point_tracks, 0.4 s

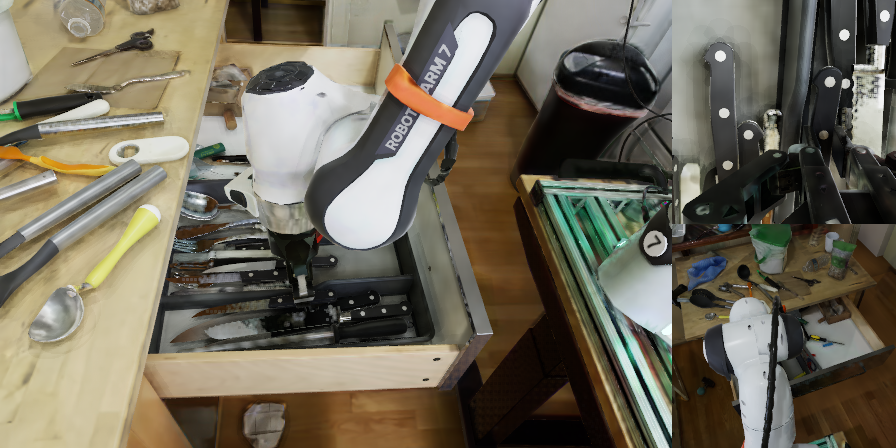R -51 107 660, 1 73 69, 18 67 -72, 17. Camera 630, 6 -66 -75
0: (296.4, 238.9, 0.577)
1: (300.7, 285.3, 0.673)
2: (303.7, 304.8, 0.646)

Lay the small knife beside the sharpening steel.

0: (296.7, 238.1, 0.575)
1: (301.7, 288.9, 0.665)
2: (303.3, 299.5, 0.651)
